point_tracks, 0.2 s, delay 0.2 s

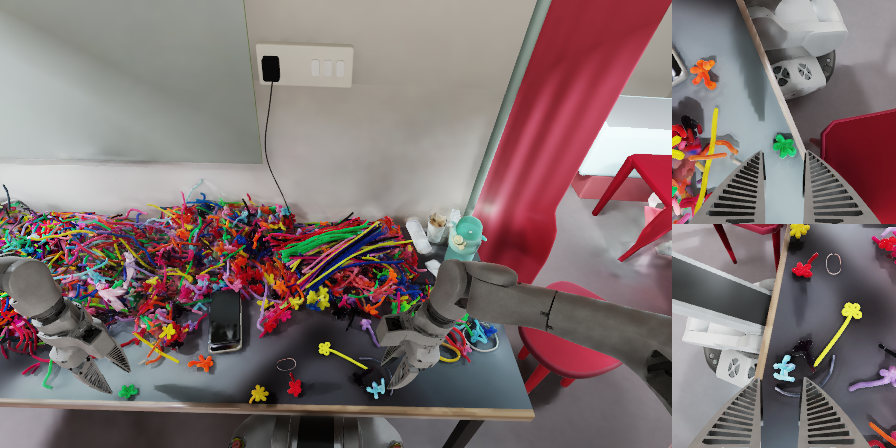R 121 335 908, -30 71 63, -17 -69 70, 45. L -494 345 907, 16 76 62, -39 63 -67, 45. Camera 962, 3 -72 -70
0: (412.6, 345.5, 0.832)
1: (394.1, 387.7, 0.885)
2: (386.5, 360.2, 0.930)
10: (86.2, 347.3, 0.832)
11: (104.1, 391.3, 0.885)
12: (126.2, 365.5, 0.929)

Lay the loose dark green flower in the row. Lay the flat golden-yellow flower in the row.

0: (406.7, 344.2, 0.833)
1: (388.4, 386.9, 0.885)
2: (380.7, 358.7, 0.932)
10: (85.8, 347.2, 0.832)
11: (103.3, 391.3, 0.885)
12: (125.9, 365.1, 0.929)
